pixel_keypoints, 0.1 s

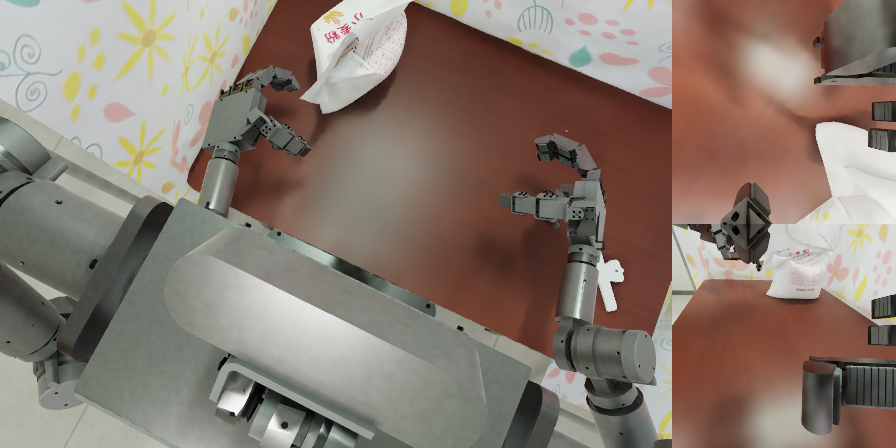R 334 -67 799, -80 -32 51, -60 48 -63, 123, tips -60 -29 152, -105 -172 146, -77 -189 143, -6 -90 63. L -90 -187 864, 72 25 65, -25 -78 57, 124, tips -61 49 146, -93 189 127, -70 214 122, -11 105 33. Camera 932, 0 -17 -99

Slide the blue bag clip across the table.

R766485503706428505676481509t500500500i499499500m500500500r500500501 L399313500446317502460394498t500500500i500500500m501499500r500500500
